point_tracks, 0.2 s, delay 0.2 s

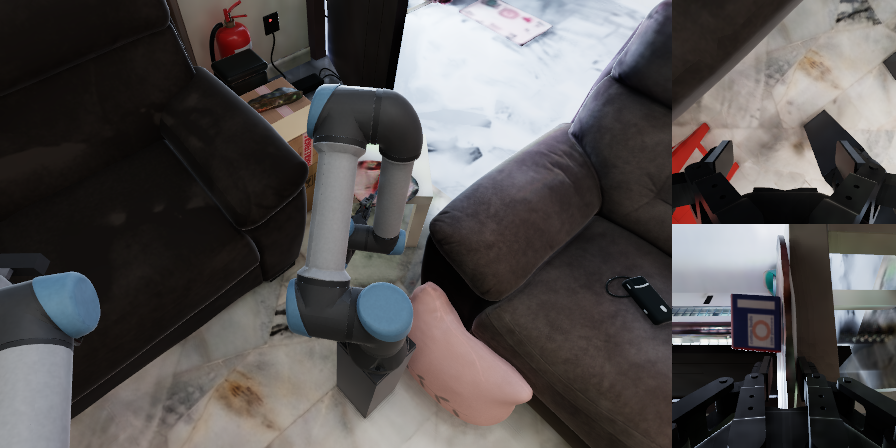R 119 -78 1359, 44 -70 57, -3 62 78, 22. L -487 197 683, 1 58 82, 100 -1 0, 85. Camera 1434, 0 -57 -82
0: (356.4, 225.9, 1.291)
1: (371.5, 197.1, 1.343)
2: (370.3, 205.3, 1.376)
10: (2.7, 311.4, 0.585)
11: (81.9, 338.9, 0.683)
12: (20.7, 339.6, 0.683)

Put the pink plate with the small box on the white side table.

0: (355.3, 225.7, 1.274)
1: (371.7, 190.9, 1.307)
2: (368.0, 212.5, 1.387)
10: (2.8, 311.5, 0.585)
11: (81.9, 338.9, 0.683)
12: (20.8, 339.6, 0.683)
